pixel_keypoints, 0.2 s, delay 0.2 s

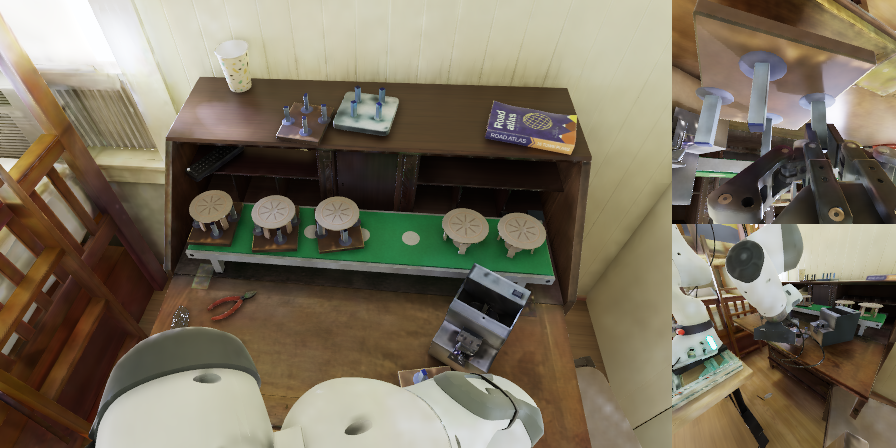R 143 338 835, -26 -10 96, -92 33 -22, 14. Camera 947, -4 -63 -77

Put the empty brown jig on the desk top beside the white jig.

R606820494580763493570769497
